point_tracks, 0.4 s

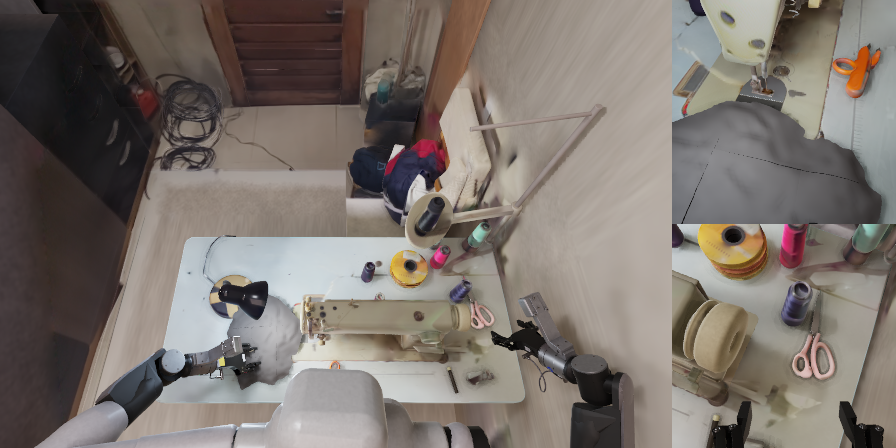R 445 273 973, -18 -8 98, 93 -33 15, 70. L -246 399 1136, 67 15 72, 28 85 -44, 36. Camera 1215, 1 -48 -88
0: (541.9, 348.5, 0.855)
1: (493.2, 336.4, 0.966)
2: (523.6, 323.5, 0.980)
10: (218.7, 360.9, 1.049)
11: (256.3, 366.0, 1.123)
12: (252.7, 347.3, 1.148)

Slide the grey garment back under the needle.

10: (238.8, 358.5, 1.054)
11: (274.7, 357.0, 1.138)
12: (267.0, 340.5, 1.160)
